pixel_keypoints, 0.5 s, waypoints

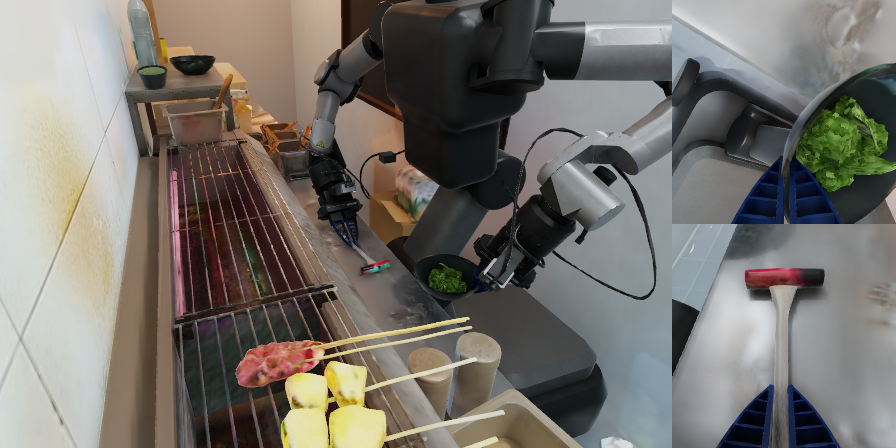R 43 48 1104, 35 87 -35, -90 21 -37, 9. L 286 126 848, -36 66 66, -75 -63 21, 3. Camera 583, -1 -88 -48

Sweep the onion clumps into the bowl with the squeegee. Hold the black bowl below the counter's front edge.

R500470502519526501513529505 L631570439593617449600627449
